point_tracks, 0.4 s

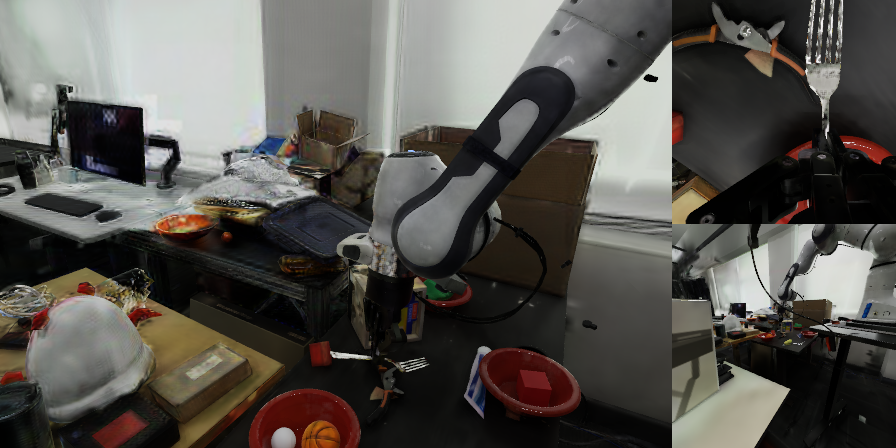R 70 224 705, -10 94 33, 27 35 -90, 5. Camera 596, 1 -93 -36
0: (387.5, 293.7, 0.665)
1: (374.6, 351.6, 0.716)
2: (379.9, 361.1, 0.694)

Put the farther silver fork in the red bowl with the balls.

0: (354.6, 295.2, 0.648)
1: (339.7, 355.5, 0.695)
2: (342.8, 363.3, 0.677)
